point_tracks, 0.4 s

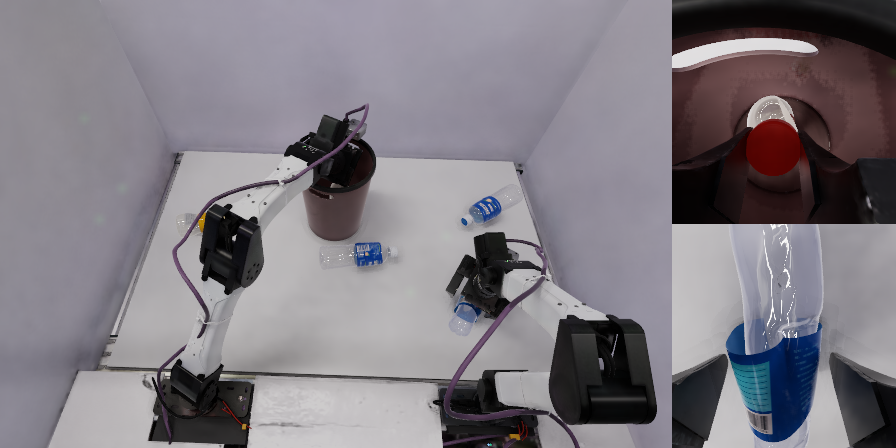R 340 196 898, 19 29 94, 83 47 -31, 86. L 17 -132 965, 35 -14 93, 87 42 -27, 39. Camera 874, 1 -57 -82
0: (480.3, 297.7, 0.785)
1: (451.6, 291.0, 0.914)
2: (491.4, 313.4, 0.882)
10: (325.5, 175.5, 0.854)
11: (351.9, 179.3, 0.957)
12: (332.8, 170.9, 0.973)

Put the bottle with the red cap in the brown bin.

10: (325.1, 177.8, 0.859)
11: (347.8, 180.5, 0.966)
12: (335.5, 175.1, 0.976)
